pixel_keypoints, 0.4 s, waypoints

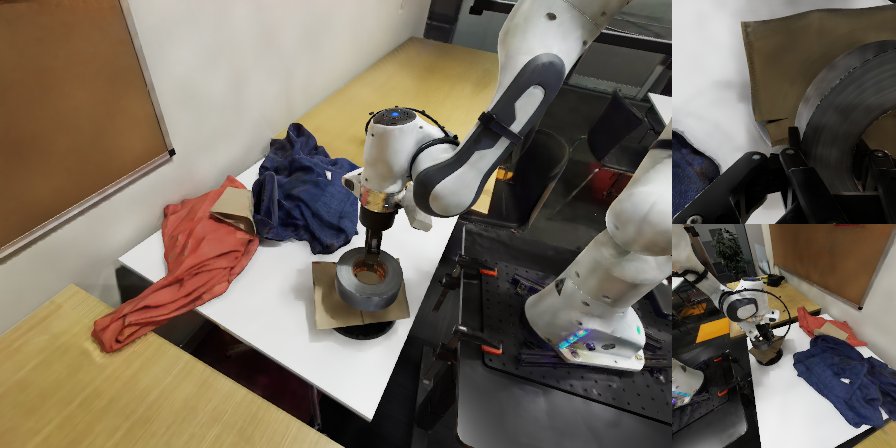R 79 77 766, -5 74 67, -11 66 -74, 38. Camera 719, 8 -72 -69

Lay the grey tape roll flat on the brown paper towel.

R540491530533540512532550549
